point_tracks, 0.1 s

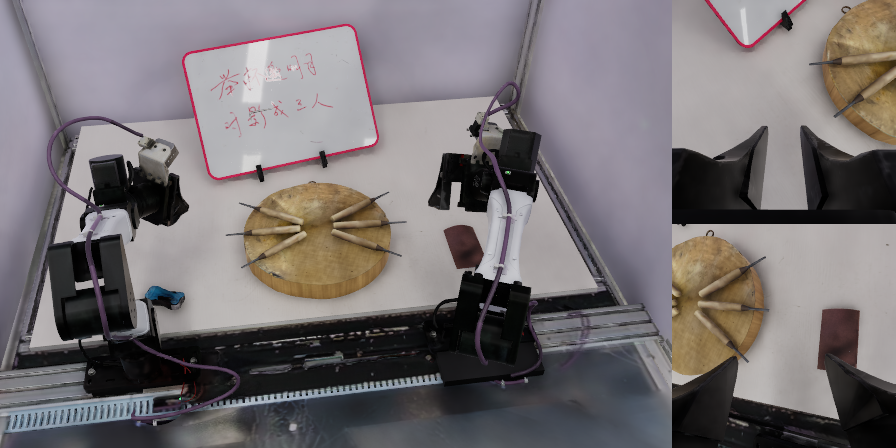R 223 -46 1303, -38 -13 92, 92 3 38, 85. L -310 -43 1340, 44 -30 85, 88 35 -33, 28. Camera 1041, 0 -72 -69
0: (490.1, 206.0, 1.193)
1: (429.3, 198.3, 1.283)
2: (476.7, 200.9, 1.323)
10: (135.0, 220.4, 1.238)
11: (187.1, 206.3, 1.332)
12: (167.2, 198.0, 1.348)

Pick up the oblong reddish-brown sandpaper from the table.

0: (493.8, 209.9, 1.217)
1: (440.1, 202.7, 1.320)
2: (490.3, 199.8, 1.345)
10: (148.2, 211.0, 1.239)
11: (207.0, 206.6, 1.320)
12: (191.3, 194.4, 1.342)
